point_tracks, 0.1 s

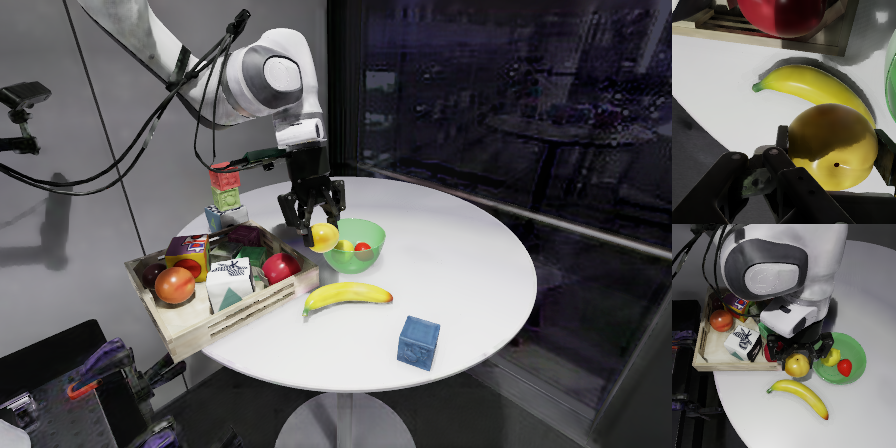R -27 25 629, 17 96 22, 71 -28 65, 57. Camera 457, -1 -88 -47
0: (309.4, 173.4, 0.602)
1: (305.7, 243.9, 0.604)
2: (336.2, 231.4, 0.653)

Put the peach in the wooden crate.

0: (282.6, 179.9, 0.571)
1: (285.5, 251.7, 0.585)
2: (307.6, 239.5, 0.627)
